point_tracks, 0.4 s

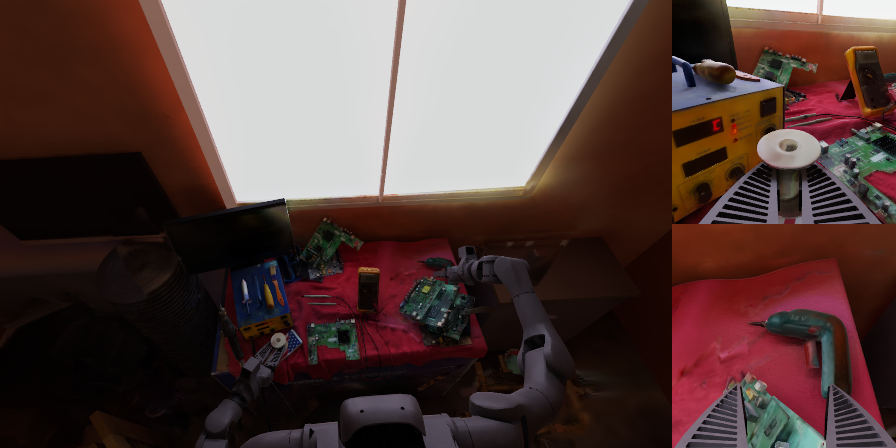R 447 212 1380, -13 21 97, 99 10 11, 81. L -208 439 1247, 41 -45 79, 91 31 -29, 21. Camera 1324, -3 -63 -78
0: (459.6, 273.7, 1.264)
1: (433.5, 274.7, 1.374)
2: (457.0, 276.8, 1.386)
10: (260.8, 368.7, 1.152)
11: (284.5, 345.1, 1.242)
12: (275.0, 340.6, 1.253)

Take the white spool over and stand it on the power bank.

0: (463.1, 265.6, 1.306)
1: (441.1, 268.8, 1.423)
2: (465.4, 268.2, 1.422)
10: (260.7, 368.3, 1.153)
11: (281.9, 343.6, 1.246)
12: (277.3, 341.4, 1.251)
